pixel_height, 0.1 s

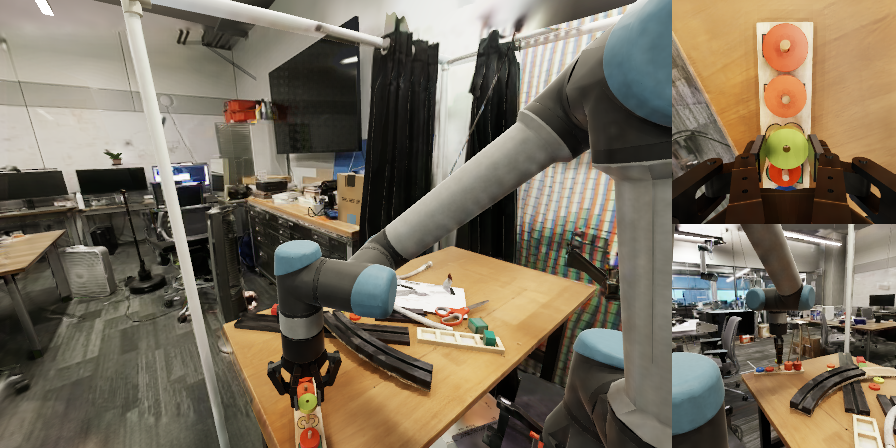R -67 445 415, 0 100 0, 98 0 19, 33. Camera 512, -1 25 97, 100 3 0

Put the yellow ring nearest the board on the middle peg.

R307399063500500500486
